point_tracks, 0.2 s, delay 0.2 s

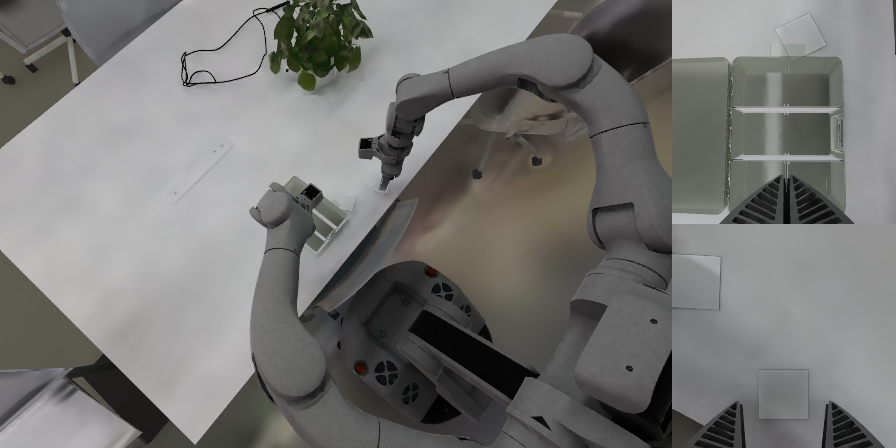R 154 -146 1128, -1 29 96, 16 -94 29, 60. L -83 13 1030, 12 15 98, 78 60 -18, 1. Camera 1093, 0 -29 -96
0: (389.3, 161.8, 1.014)
1: (382.1, 190.2, 1.117)
2: (385.1, 167.8, 1.140)
10: (299.0, 222.1, 0.912)
11: (310.6, 230.4, 1.028)
12: (305.3, 226.2, 1.032)

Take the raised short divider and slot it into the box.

0: (389.4, 161.8, 1.014)
1: (382.1, 190.4, 1.117)
2: (385.1, 167.7, 1.140)
10: (299.4, 222.8, 0.916)
11: (311.0, 230.8, 1.032)
12: (305.8, 226.8, 1.036)
